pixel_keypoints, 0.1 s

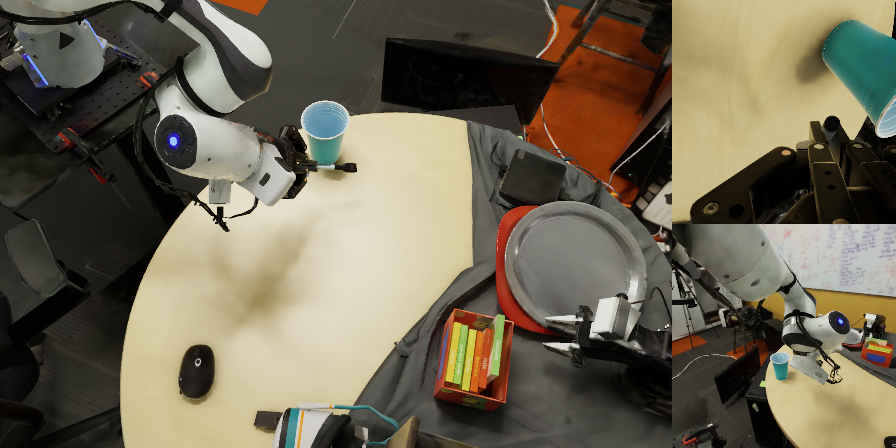R -49 -108 999, 47 1 88, 1 -100 0, 9. Camera 966, 1 -46 -89

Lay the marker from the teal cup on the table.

R423419543469437528467423531
